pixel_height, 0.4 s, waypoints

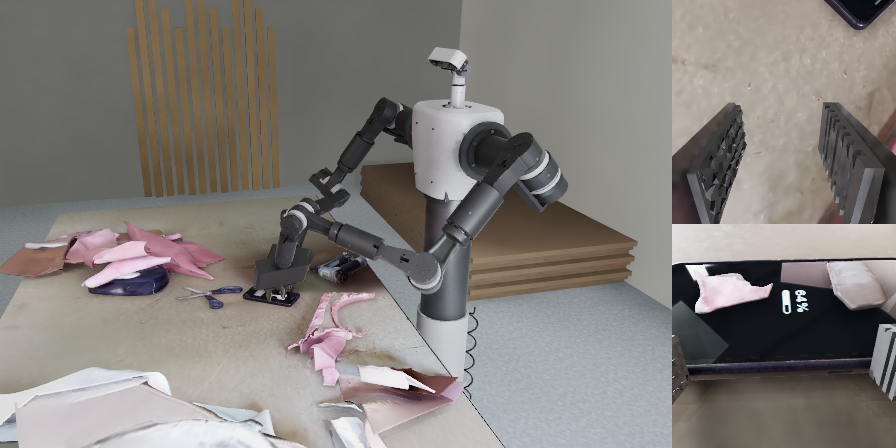R -184 850 1746, -28 58 -77, -94 0 34, 80. L -170 759 1503, -21 88 42, 90 0 44, 35. Camera 874, 0 34 94, 100 0 0

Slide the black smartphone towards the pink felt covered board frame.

R276288025500500501501 L276295112501500500499
